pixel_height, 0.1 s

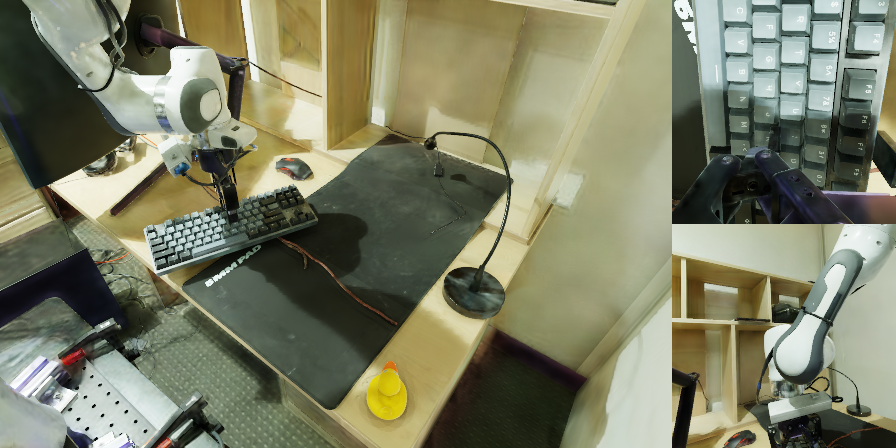R -237 567 688, 5 99 -12, -45 13 88, 67. Camera 630, 1 66 75, 100 -1 0

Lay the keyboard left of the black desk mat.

R222197079500479499459
